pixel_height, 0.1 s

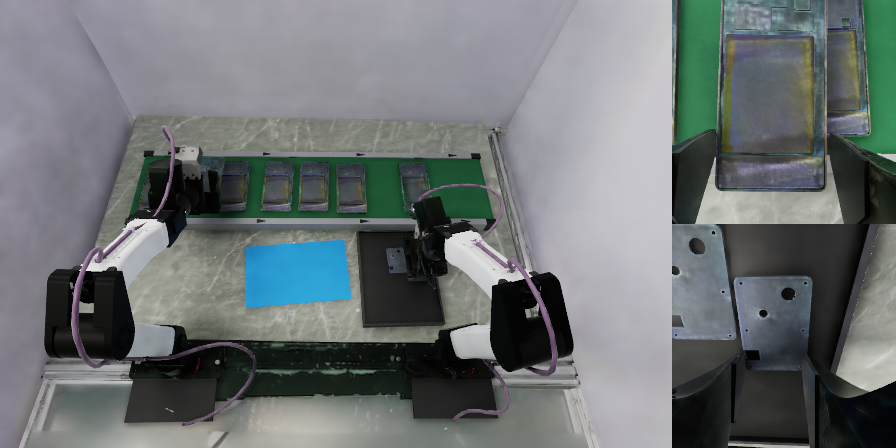R 240 934 394, -2 97 25, 100 0 9, 44. L -310 847 558, 1 58 82, 100 1 -2, 80. Camera 962, 3 87 49, 100 -3 0

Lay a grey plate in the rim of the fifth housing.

R417268054501494501493 L207206112497495499482
